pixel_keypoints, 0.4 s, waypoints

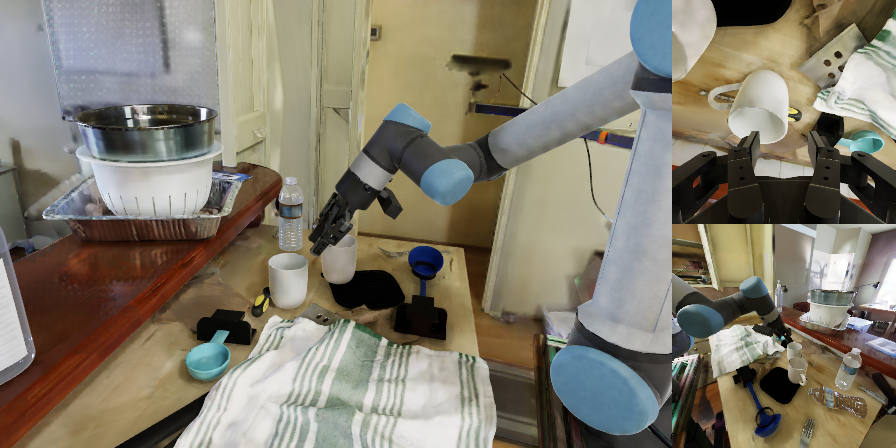R -36 34 866, -58 76 30, 11 44 -89, 44. Camera 520, 4 -93 -38

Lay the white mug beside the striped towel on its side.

R515470500481526511475548502
